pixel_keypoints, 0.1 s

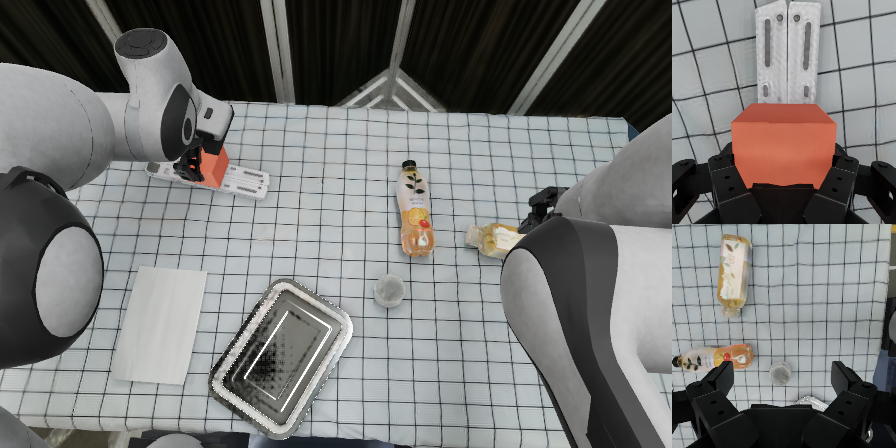R 252 52 556, 0 33 95, -6 94 -33, 85. L -273 -130 882, -3 36 93, -23 91 -35, 65. Camera 845, 2 -36 -93

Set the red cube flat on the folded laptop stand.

L351358496365421504372394489
